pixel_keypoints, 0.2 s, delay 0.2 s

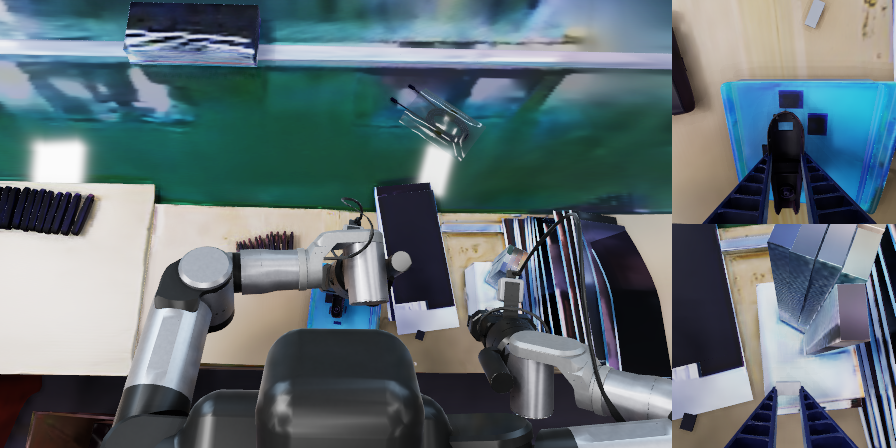R 316 178 1173, 4 -25 97, 100 9 -2, 19. L 9 136 1228, -14 19 97, 98 15 11, 27. Camera 1268, 0 -30 -95

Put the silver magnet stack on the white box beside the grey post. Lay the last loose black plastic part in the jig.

R667671511647631510660633510 L513589504513598503496595504
